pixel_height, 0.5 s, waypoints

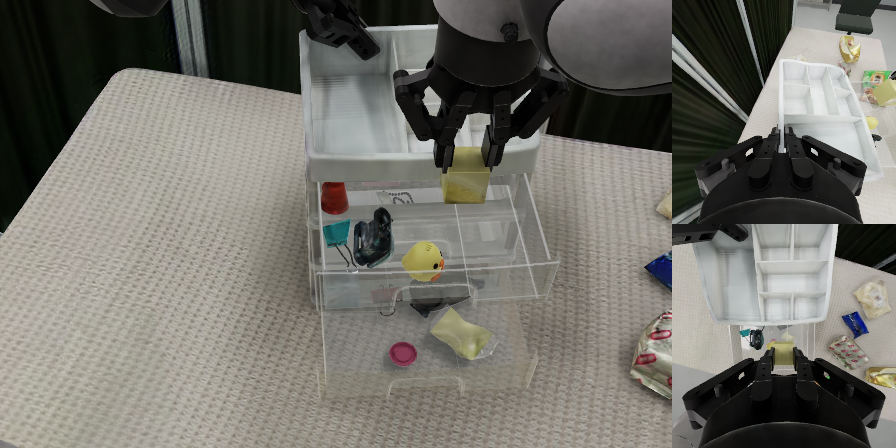R 110 507 542, 0 100 10, 100 0 4, 26. L 27 537 736, 61 79 3, 5 0 -100, 5. Camera 769, 0 74 67, 100 0 0

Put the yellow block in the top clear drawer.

R498185240495498499474 L361039231500500500495
